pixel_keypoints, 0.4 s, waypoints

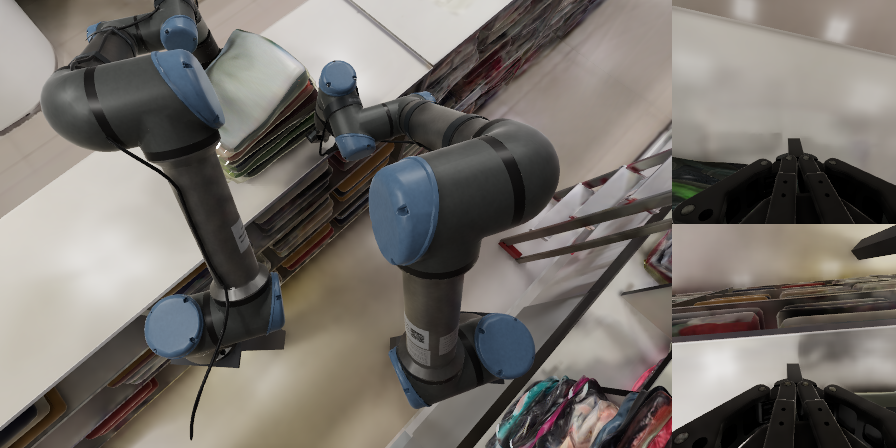R -32 -244 1063, -12 17 98, -79 59 -20, 0. L -331 -412 1113, 16 41 90, 57 -78 26, 0. Camera 964, 0 -31 -95

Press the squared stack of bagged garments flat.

R485347499485373499481374501 L395228514412275512410279514
